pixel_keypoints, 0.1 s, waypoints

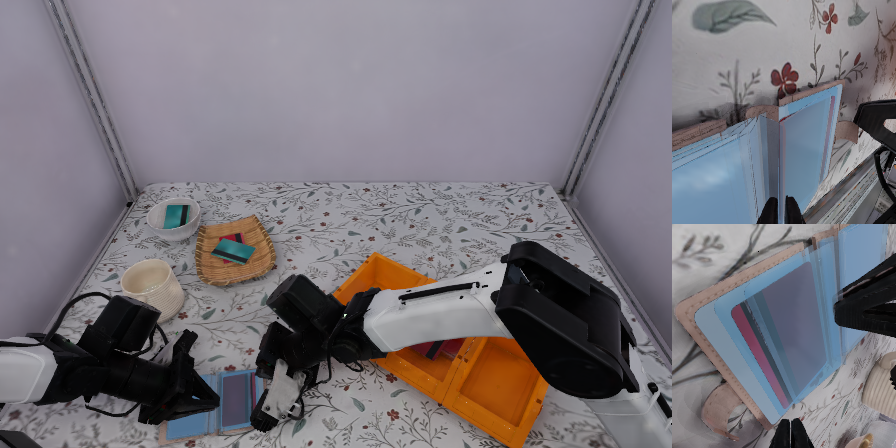R -123 243 700, -66 49 57, -73 -59 -35, 0. L -198 281 669, 70 48 54, 70 -62 -35, 3. Camera 668, -2 -76 -65

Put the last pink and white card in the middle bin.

R472683499431722500422714500 L302738502382756492372771499
